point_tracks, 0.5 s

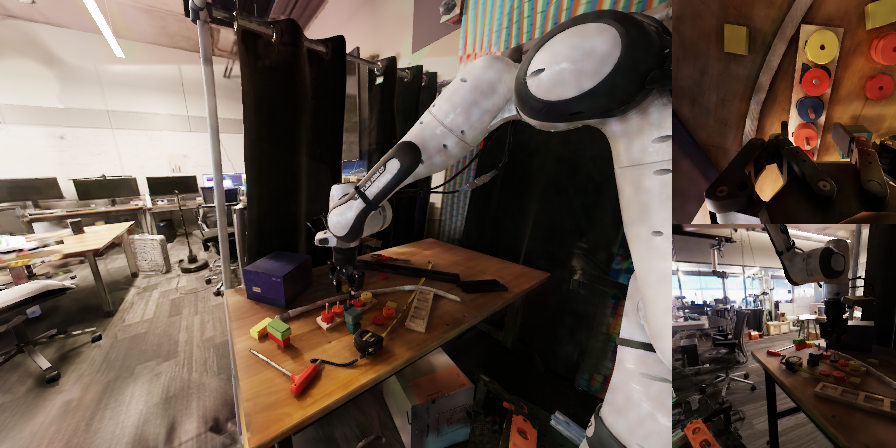R 29 218 711, 3 96 26, 66 18 -73, 52. Camera 457, -3 -97 -24
0: (344.4, 258.1, 0.680)
1: (337.5, 288.9, 0.737)
2: (353.2, 298.2, 0.685)

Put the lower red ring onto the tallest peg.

0: (358.5, 262.5, 0.710)
1: (351.2, 292.3, 0.766)
2: (367.3, 300.9, 0.713)
